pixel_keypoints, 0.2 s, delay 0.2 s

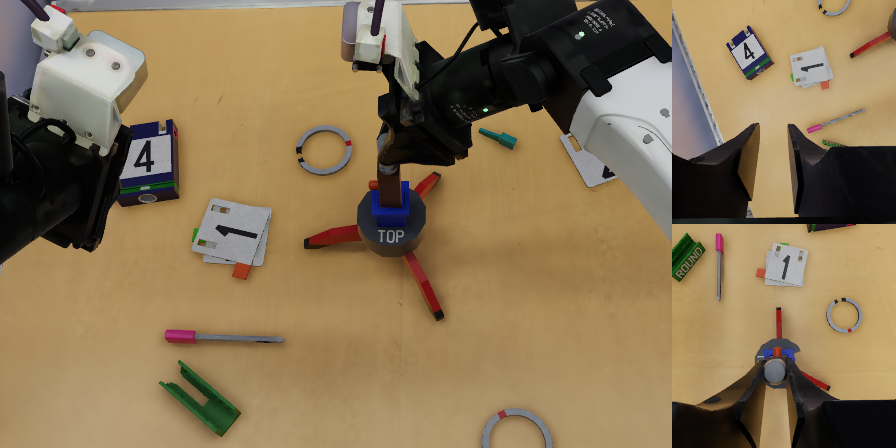R 46 -74 720, -77 23 59, 5 -91 42, 18. L -196 -38 634, 23 -40 89, 90 44 -4, 25. Camera 854, -10 -43 -90

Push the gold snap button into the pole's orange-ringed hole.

R658322504544403507544370498 L176521500290451500237412500
